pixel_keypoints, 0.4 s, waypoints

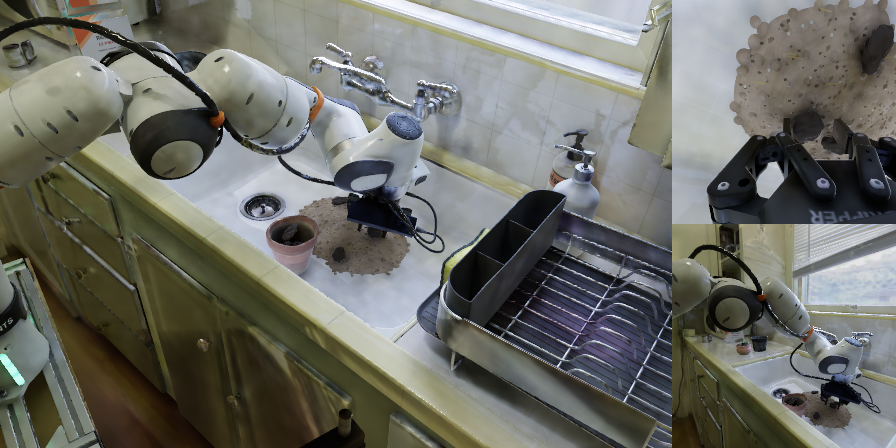R 81 12 1378, -12 55 83, -96 -26 4, 48. Camera 918, 0 -78 -63

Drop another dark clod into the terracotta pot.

R547463503545511504532507503
